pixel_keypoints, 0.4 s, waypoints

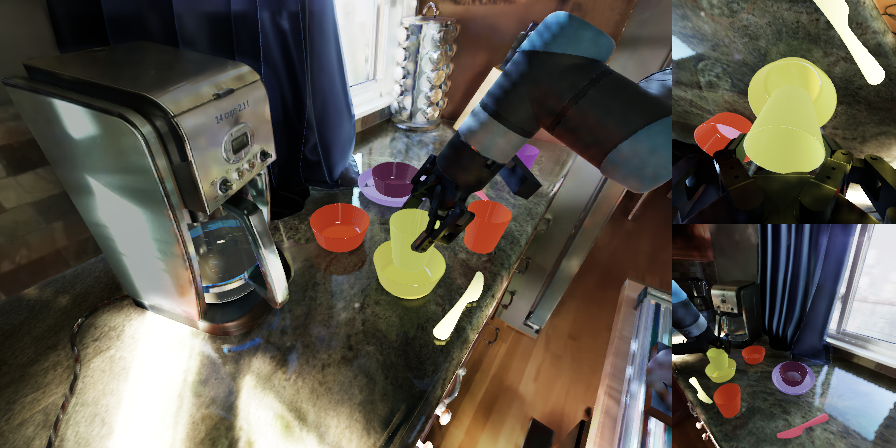R 122 4 510, -42 67 61, 5 69 -72, 73. Camera 429, -1 -80 -60

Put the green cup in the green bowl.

R622446546571510511578546571
